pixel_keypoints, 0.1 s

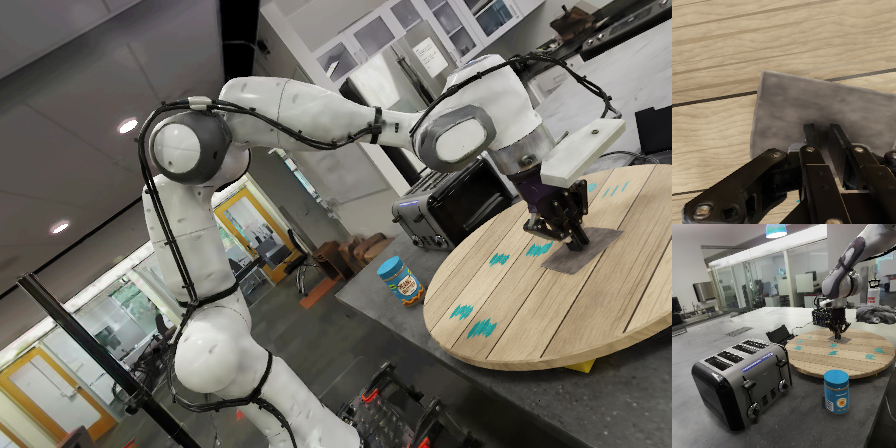R 406 29 588, 60 77 20, -75 63 -20, 15. Camera 432, -62 -77 -15

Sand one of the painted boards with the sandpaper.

R712430514749505514739522517
